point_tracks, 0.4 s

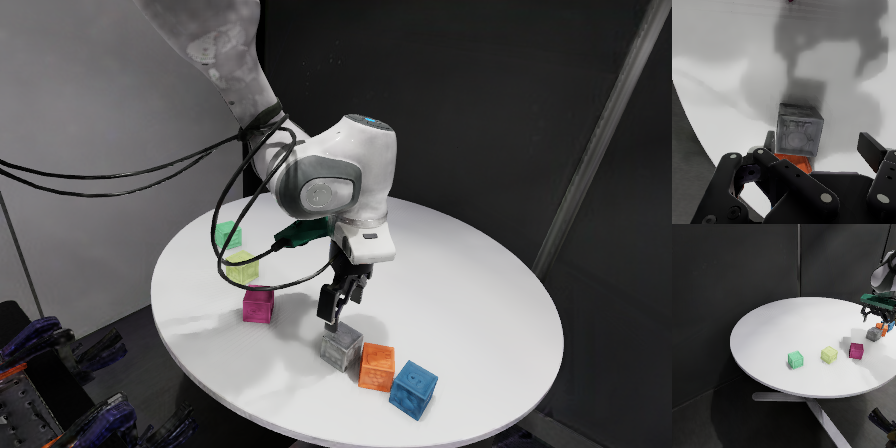R 13 165 638, -10 87 47, 51 -36 78, 88. Camera 517, 11 -88 -45
0: (351.4, 260.5, 0.582)
1: (327.3, 333.8, 0.597)
2: (357.3, 299.8, 0.680)

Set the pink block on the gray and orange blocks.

0: (305.6, 236.8, 0.598)
1: (288.1, 311.7, 0.605)
2: (311.4, 278.0, 0.699)
